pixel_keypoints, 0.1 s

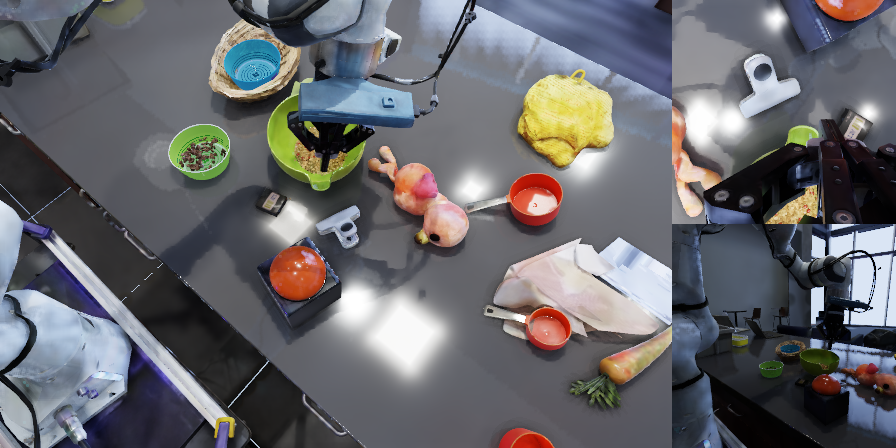R -18 -96 668, -16 64 75, -98 -3 -18, 0. Camera 723, -1 -45 -89

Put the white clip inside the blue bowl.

R503323506510419513472418502
